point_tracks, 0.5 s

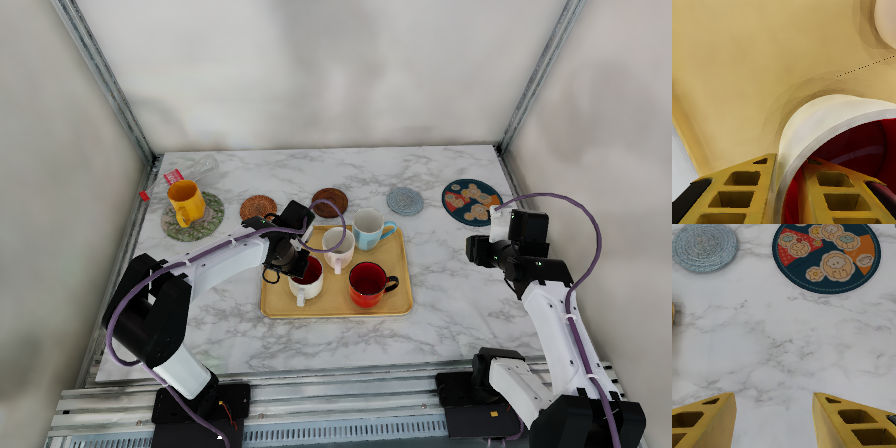R 337 46 869, -2 -16 99, 100 -2 2, 39. L -106 105 927, 7 32 95, 95 28 -16, 8. Camera 897, 1 -57 -82
0: (507.2, 256.9, 0.751)
1: (470.0, 244.4, 0.868)
2: (495.3, 244.0, 0.870)
10: (282.7, 255.0, 0.814)
11: (297.9, 268.5, 0.925)
12: (287.3, 265.1, 0.930)

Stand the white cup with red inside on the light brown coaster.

0: (507.2, 256.8, 0.751)
1: (470.1, 244.3, 0.868)
2: (495.2, 243.9, 0.870)
10: (281.8, 247.5, 0.791)
11: (297.2, 260.2, 0.903)
12: (289.4, 257.8, 0.907)
